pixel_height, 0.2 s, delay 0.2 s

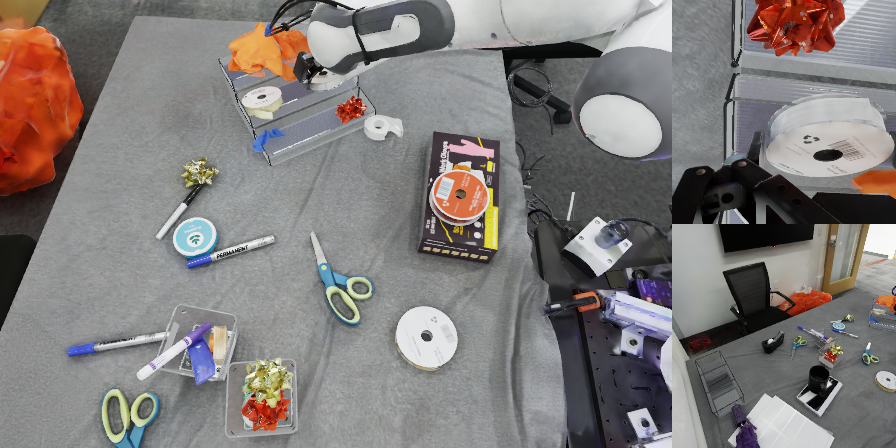R -24 676 702, -19 97 18, -80 -5 -59, 87. Camera 742, 0 89 46, 100 0 0

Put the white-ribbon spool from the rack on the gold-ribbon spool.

R324077066500500500497
